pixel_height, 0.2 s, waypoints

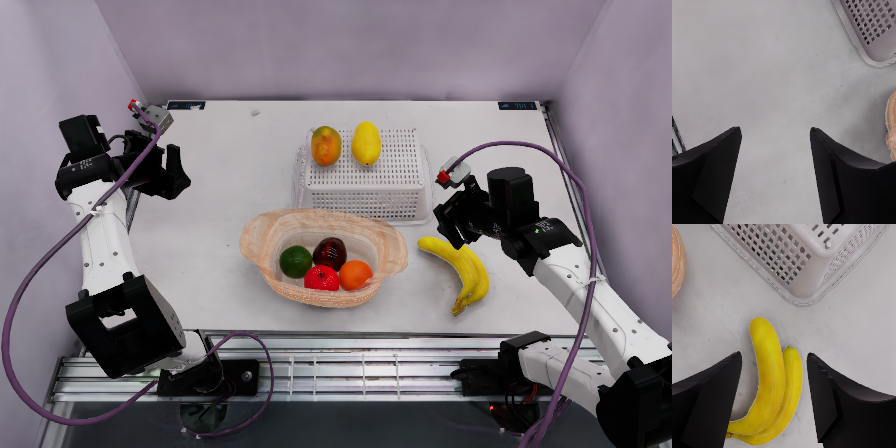R 215 762 478, -46 61 64, 72 -17 67, 53. L -338 694 545, 34 59 73, 91 -1 -42, 59. Camera 933, -2 85 52, 100 2 0

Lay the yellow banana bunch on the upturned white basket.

R455231155505486497499 L173175239
